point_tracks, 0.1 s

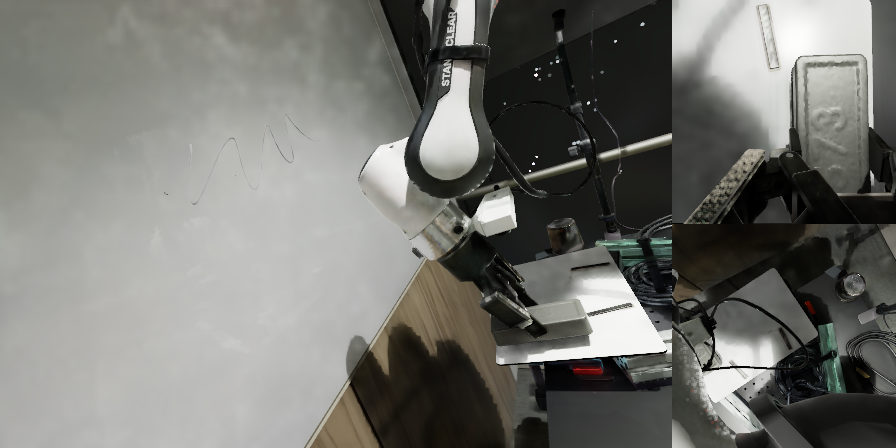R 300 142 490, 72 69 -7, -42 36 -84, 49. Camera 435, -42 -89 -18
0: (475.1, 263.1, 0.498)
1: (532.7, 305.5, 0.519)
2: (537.1, 332.9, 0.462)

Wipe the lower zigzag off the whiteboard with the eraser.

0: (482.0, 267.5, 0.500)
1: (540.3, 317.1, 0.504)
2: (542.1, 328.7, 0.481)
